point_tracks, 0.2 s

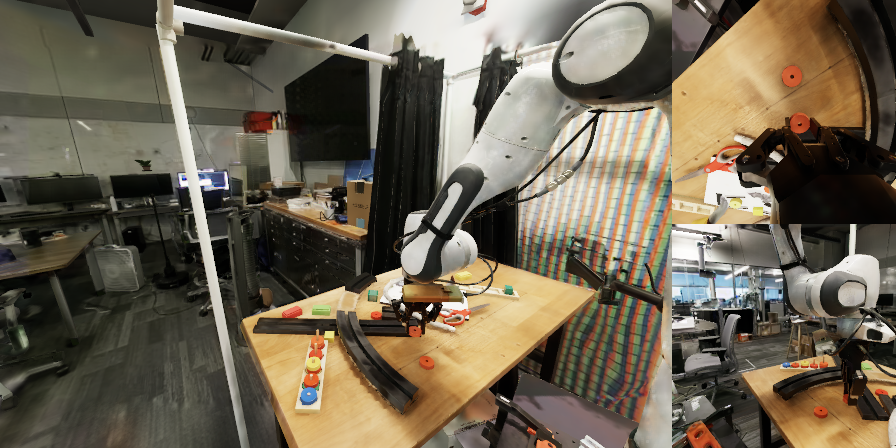R 226 302 732, 3 97 24, -100 2 5, 36. Camera 524, -3 -97 -24
0: (417.0, 291.5, 0.703)
1: (425.0, 329.6, 0.730)
2: (405.0, 329.5, 0.733)

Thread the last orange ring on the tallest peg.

0: (402.5, 275.5, 0.683)
1: (404.7, 315.3, 0.711)
2: (397.3, 315.3, 0.712)
